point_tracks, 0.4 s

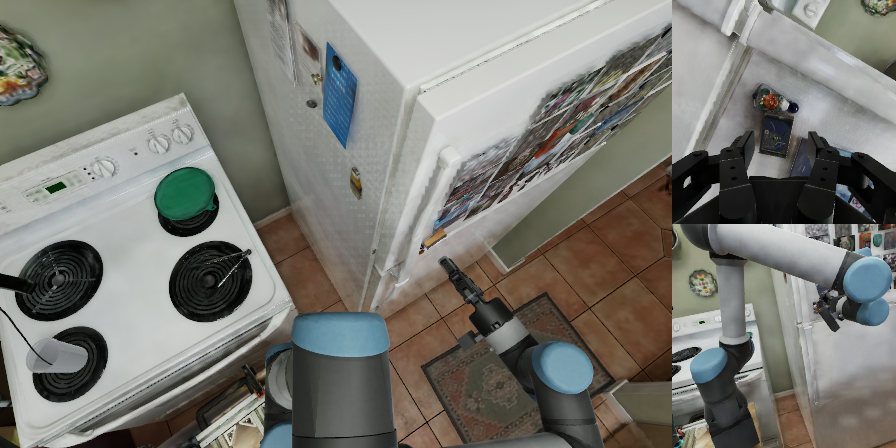R 244 89 789, -52 -74 42, -44 -18 -88, 48. Camera 1058, 0 -41 -91
0: (486.9, 311.9, 0.739)
1: (451.0, 266.5, 0.819)
2: (445.6, 263.8, 0.759)

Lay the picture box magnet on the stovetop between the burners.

0: (489.1, 308.0, 0.754)
1: (452.6, 262.7, 0.828)
2: (453.5, 258.1, 0.764)
